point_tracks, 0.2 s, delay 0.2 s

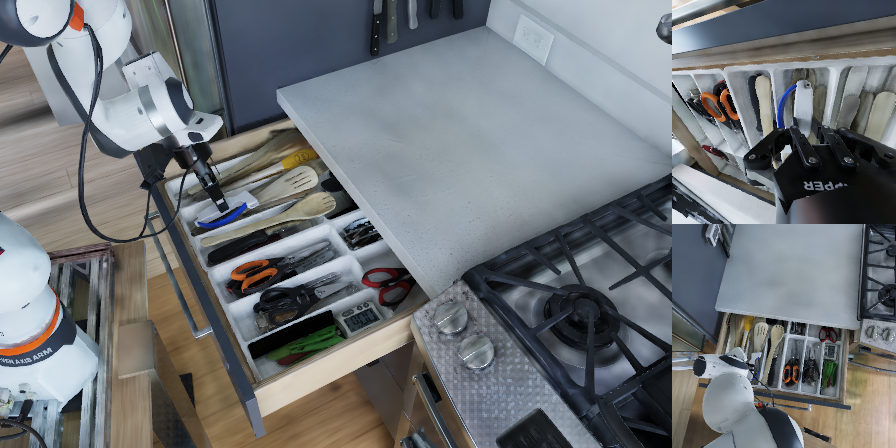R -252 -45 1225, 32 76 57, -39 -44 81, 29. Camera 798, 0 -66 -75
0: (195.8, 158.1, 1.157)
1: (223.8, 207.9, 1.205)
2: (218.7, 198.9, 1.245)

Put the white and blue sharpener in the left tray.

0: (195.1, 158.1, 1.156)
1: (221.7, 205.3, 1.215)
2: (219.6, 201.5, 1.232)
